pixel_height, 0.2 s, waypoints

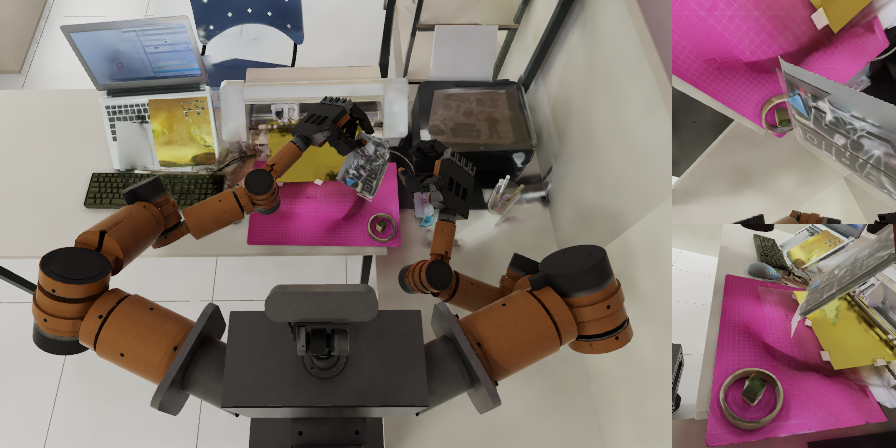R 186 1067 680, -78 48 40, -58 -30 -76, 64, tips -95 -71 152, -113 -137 154, -89 -156 152, -37 -91 43, -19 -109 34. L 70 1053 744, 68 64 -35, 22 29 93, 0, tips -100 89 132, -88 100 134, -43 77 102, -37 90 44, -18 109 35. Camera 1391, -1 90 43, 100 1 0

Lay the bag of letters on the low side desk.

R410166325500500500499t500501501i500500500m500500500r500500499l500500500 L367144339500500500500t499499501i500500501m500500500r500500501l499500499
